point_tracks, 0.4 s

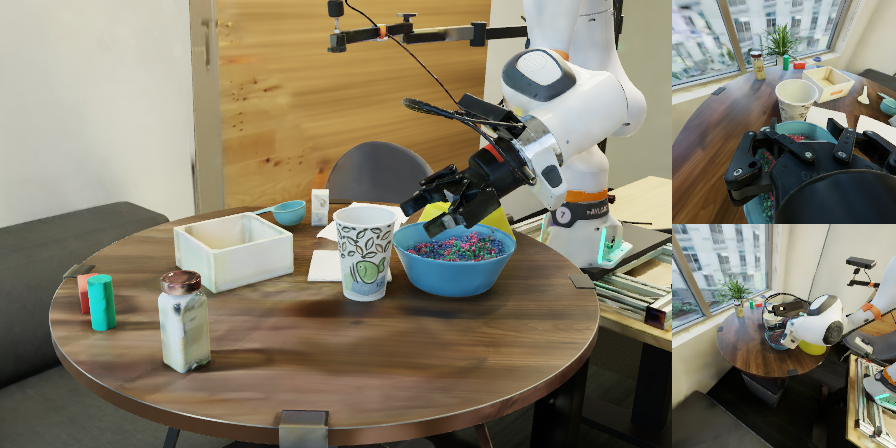R 108 -3 1034, -85 52 -6, -26 -32 91, 88. Camera 431, 0 -95 -32
0: (485.1, 177.3, 1.041)
1: (427.7, 234.6, 0.984)
2: (400.3, 210.3, 1.083)

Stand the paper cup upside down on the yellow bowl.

0: (487.4, 176.6, 1.039)
1: (429.9, 233.9, 0.983)
2: (402.2, 209.6, 1.081)
